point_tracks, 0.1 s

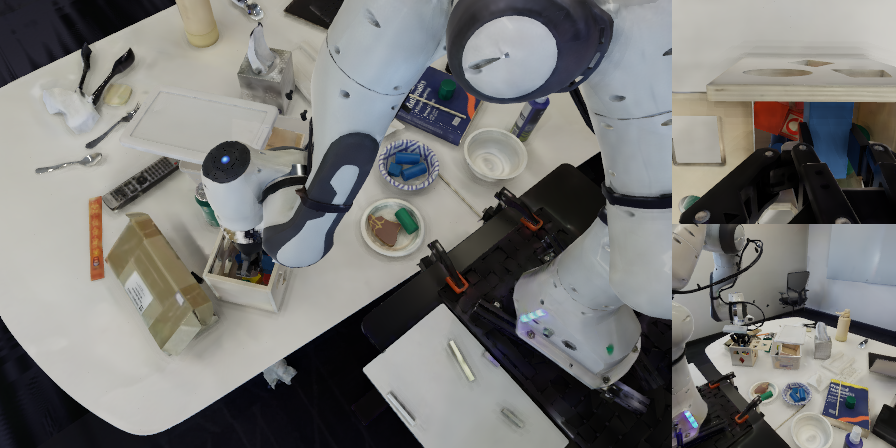R -153 76 928, 0 48 88, -22 86 -46, 29. Camera 978, 1 -46 -89
0: (250.6, 234.3, 0.822)
1: (264.0, 250.6, 0.939)
2: (256.8, 272.3, 0.917)

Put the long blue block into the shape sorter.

0: (250.3, 235.4, 0.830)
1: (260.8, 256.8, 0.941)
2: (257.8, 265.6, 0.932)
